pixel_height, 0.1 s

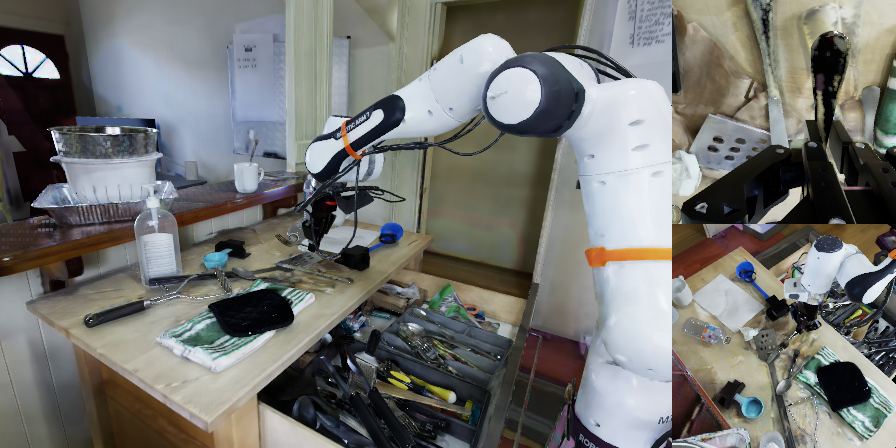R -51 360 950, -21 97 11, -50 -1 -87, 14. Camera 464, 1 30 95, 100 -2 0

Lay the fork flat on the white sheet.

R314246104500500500486
